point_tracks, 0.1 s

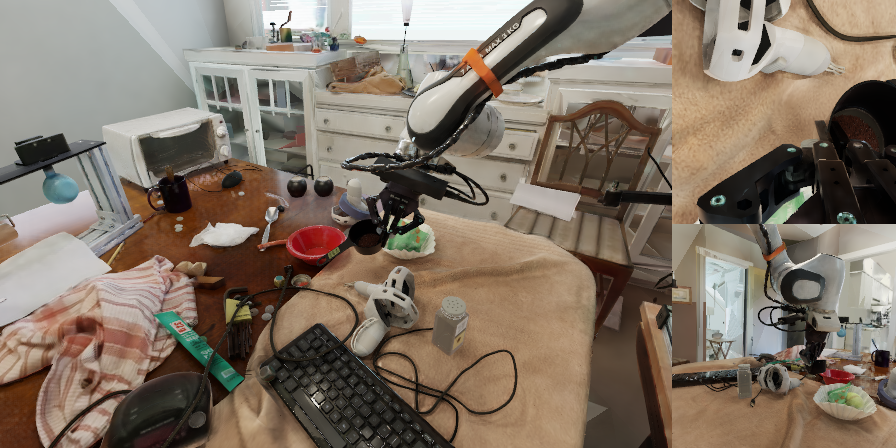R 102 36 755, -29 89 35, -90 -38 23, 6. Camera 533, -3 -85 -52
0: (403.2, 189.2, 0.714)
1: (388.9, 243.1, 0.752)
2: (377.7, 238.3, 0.758)

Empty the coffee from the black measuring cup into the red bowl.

0: (402.2, 190.7, 0.717)
1: (386.9, 243.6, 0.757)
2: (378.2, 239.9, 0.762)
